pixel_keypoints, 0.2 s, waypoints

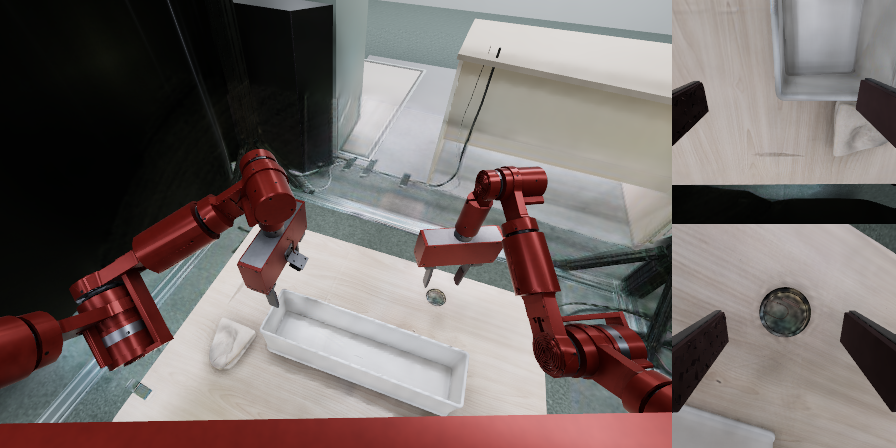R 251 133 760, 0 66 75, 100 -6 6, 69. L -106 120 668, 0 66 75, -35 71 -61, 94. Base. Camera 727, 0 -66 -75

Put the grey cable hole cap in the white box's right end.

R619540502588586502621583501 L442534500436623497462552503
